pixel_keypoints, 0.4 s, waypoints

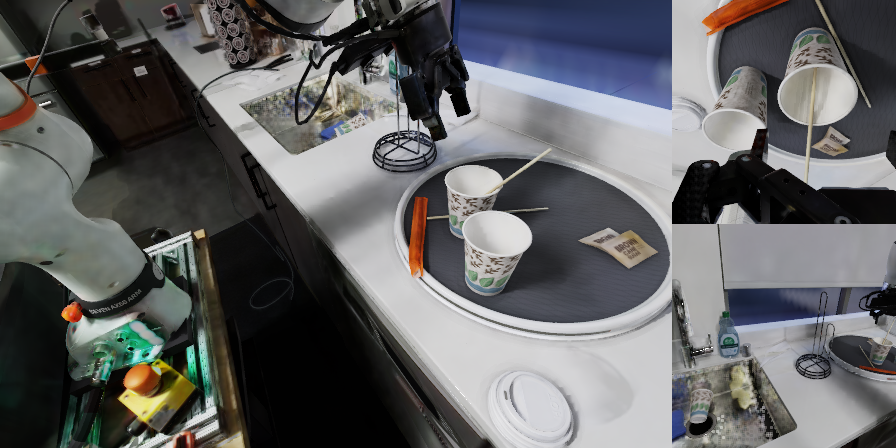R 181 -149 505, 46 81 36, 59 -58 56, 84. Camera 676, -16 -72 -67

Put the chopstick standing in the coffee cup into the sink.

R615240500629379493662335472
